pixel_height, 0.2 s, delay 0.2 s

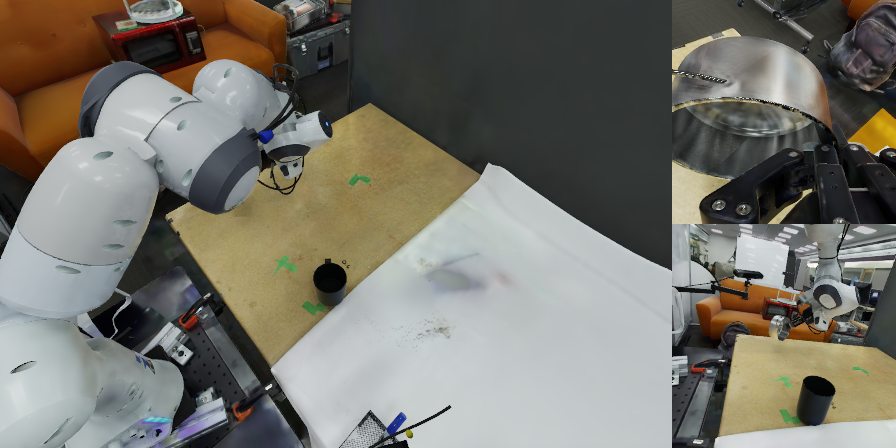R -294 732 724, -79 60 15, 2 -21 98, 6. Camera 848, 0 82 58, 100 0 0

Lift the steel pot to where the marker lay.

R242178080501501499494
